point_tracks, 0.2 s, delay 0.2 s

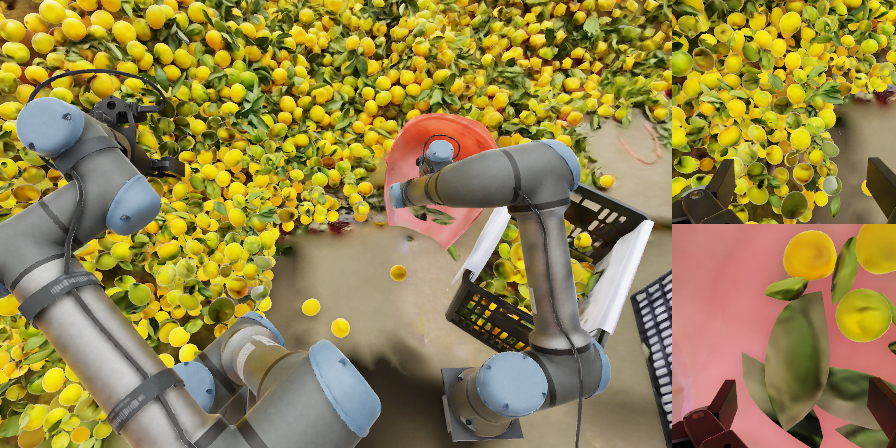R 318 -78 1481, 1 46 89, 100 3 -3, 86. L -362 -95 816, 1 9 100, 100 -4 0, 87. Camera 1239, 0 -55 -84
0: (428.7, 185.1, 1.375)
1: (407.9, 202.5, 1.483)
2: (436.9, 203.3, 1.480)
10: (126.3, 162.7, 0.696)
11: (183.8, 176.0, 0.815)
12: (131.1, 178.0, 0.816)

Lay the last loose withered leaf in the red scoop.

0: (432.7, 170.9, 1.287)
1: (410.0, 190.4, 1.395)
2: (441.2, 191.2, 1.392)
